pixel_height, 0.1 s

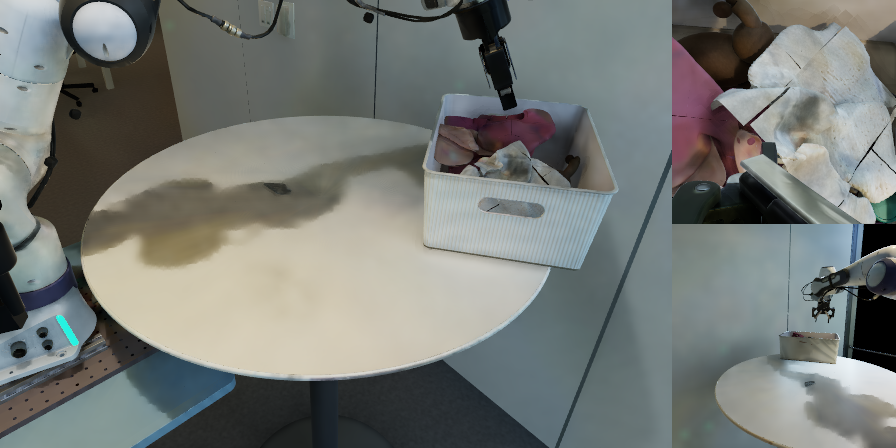R 280 291 807, 42 90 -8, -18 -1 -98, 74. Camera 544, 0 55 83, 100 0 0

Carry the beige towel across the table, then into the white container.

R509097255499501499500
